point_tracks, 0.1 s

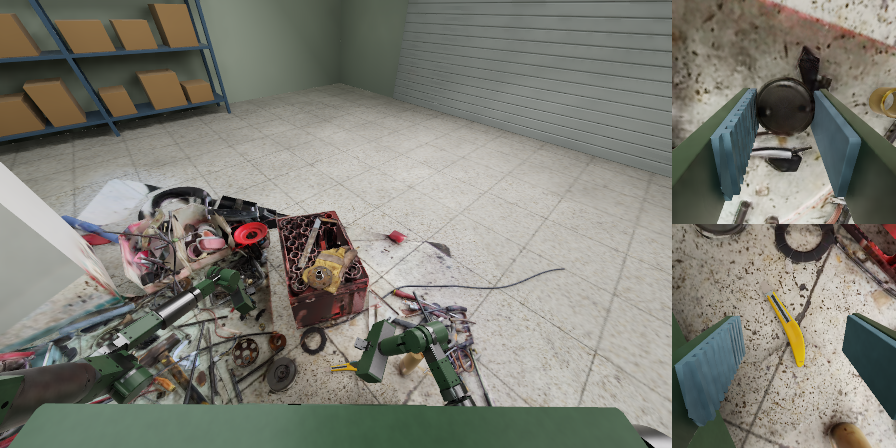R 71 423 741, -39 54 75, 42 -62 67, 60. L -370 351 1000, 17 63 76, 55 57 -60, 32. Base. Camera 1007, 1 -73 -68
0: (377.5, 349.6, 0.652)
1: (353.5, 367.1, 0.715)
2: (362.2, 342.6, 0.768)
10: (238.0, 293.1, 0.909)
11: (253.5, 308.9, 0.984)
12: (249.6, 299.6, 1.016)
base: (0.000, 0.000, 0.000)

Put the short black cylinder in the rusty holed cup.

0: (377.5, 349.6, 0.652)
1: (353.4, 367.1, 0.715)
2: (362.2, 342.5, 0.768)
10: (236.5, 300.5, 0.877)
11: (251.1, 313.2, 0.962)
12: (249.2, 309.7, 0.973)
base: (0.000, 0.000, 0.002)
